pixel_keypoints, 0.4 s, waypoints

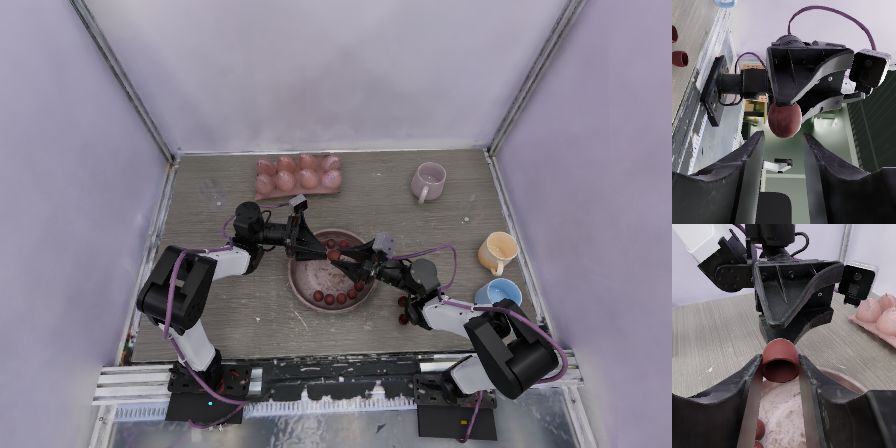R 8 79 859, -92 -39 3, 35 -81 47, 30. L -35 65 875, 100 8 -4, 1 -54 -84, 33. Camera 1002, 0 -50 -86

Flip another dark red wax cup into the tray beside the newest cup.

R549578497501559499507538494 L437533496485533499486545493
